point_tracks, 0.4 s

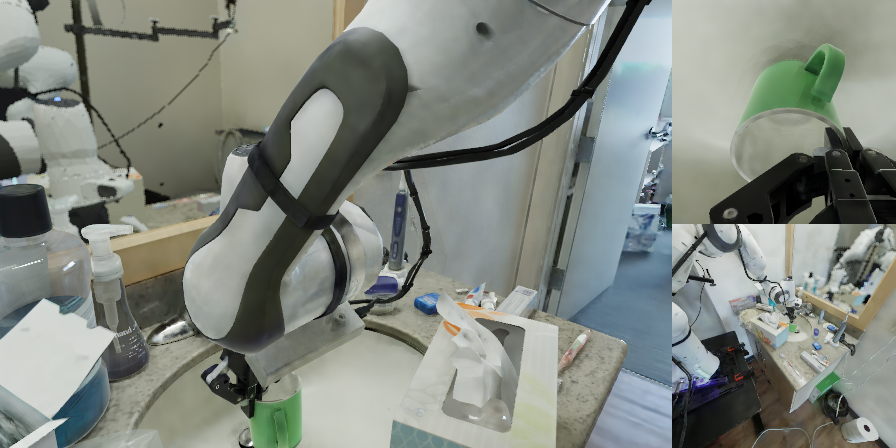R -110 234 583, -13 89 44, -73 21 -65, 7. Camera 386, 4 -94 -33
0: (255.9, 331.8, 0.530)
1: (259.9, 399.7, 0.592)
2: (242.3, 409.5, 0.574)

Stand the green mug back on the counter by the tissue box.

0: (262.8, 313.6, 0.513)
1: (266.8, 387.4, 0.571)
2: (253.3, 395.0, 0.558)
